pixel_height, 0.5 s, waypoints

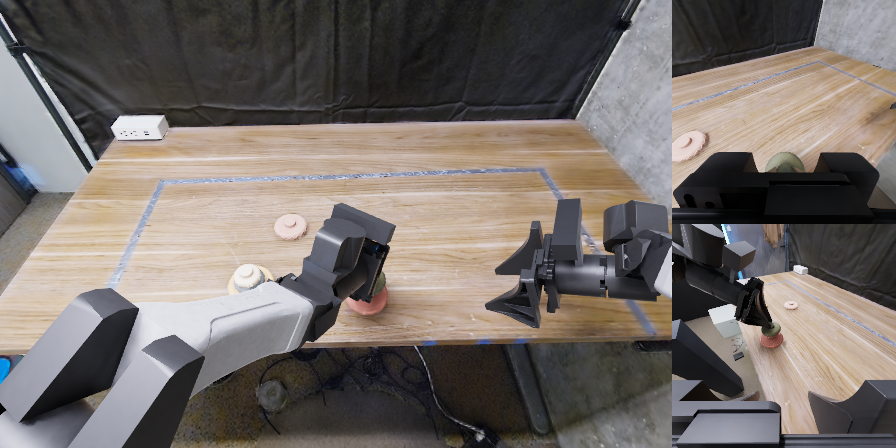R 261 505 321, -78 48 41, 47 0 88, 74. L 50 543 376, 46 50 73, 85 0 -53, 23. Camera 626, -1 73 68, 100 1 0

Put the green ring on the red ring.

R498289121 L366281066497500503477
